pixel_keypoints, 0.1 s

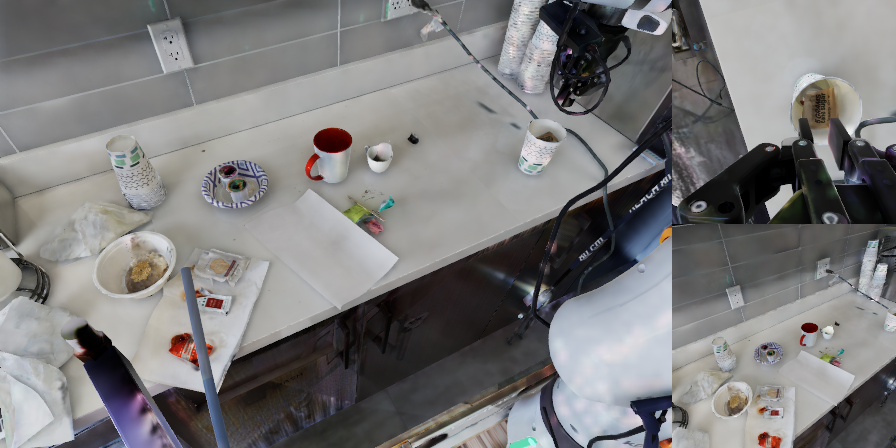R 471 -258 882, -3 62 78, -20 -77 61, 20. Camera 747, 0 -63 -78

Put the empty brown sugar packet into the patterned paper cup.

R759232489737324488727307489
